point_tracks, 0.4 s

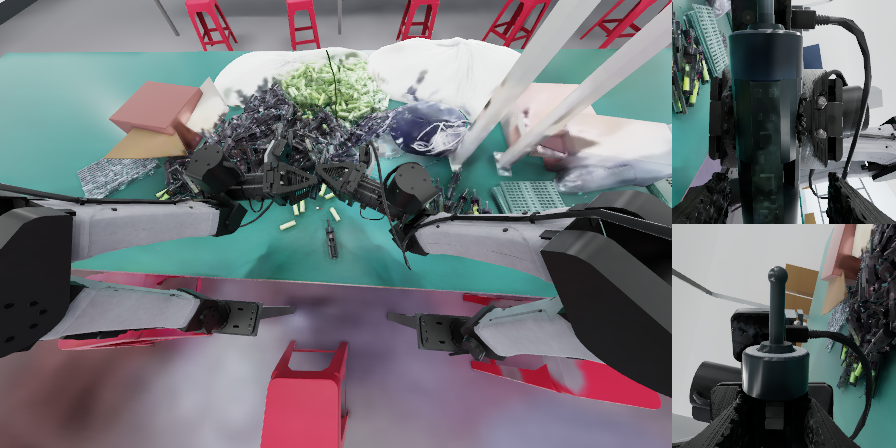R -31 -115 416, -89 -43 14, 7 18 98, 26. L -49 -85 407, 100 -3 -5, -5 -17 -98, 46. Camera 563, -3 -39 -92
0: (371.9, 194.4, 0.399)
1: (320.7, 167.3, 0.394)
2: (323.6, 176.7, 0.439)
10: (259.1, 187.2, 0.413)
11: (310.5, 178.7, 0.375)
12: (315.7, 190.1, 0.440)

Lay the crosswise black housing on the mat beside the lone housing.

0: (385.3, 200.2, 0.393)
1: (334.6, 175.8, 0.408)
2: (335.8, 179.7, 0.428)
10: (248.1, 187.1, 0.414)
11: (299.7, 180.2, 0.384)
12: (304.8, 189.0, 0.444)
